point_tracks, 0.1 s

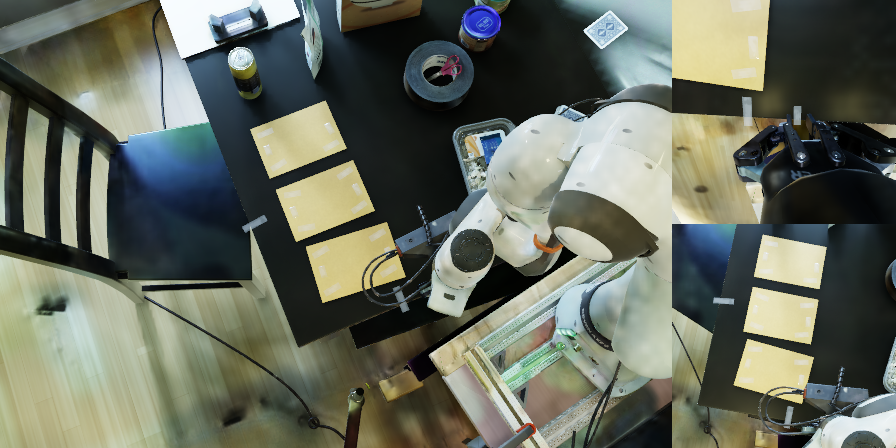R 227 126 1370, 2 25 97, 89 -45 10, 30. Camera 1383, -1 -25 -97
0: (451.4, 273.7, 1.254)
1: (432.5, 288.9, 1.368)
2: (453.2, 278.0, 1.373)

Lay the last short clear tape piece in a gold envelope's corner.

0: (450.6, 273.8, 1.258)
1: (431.7, 288.9, 1.372)
2: (452.5, 278.2, 1.376)
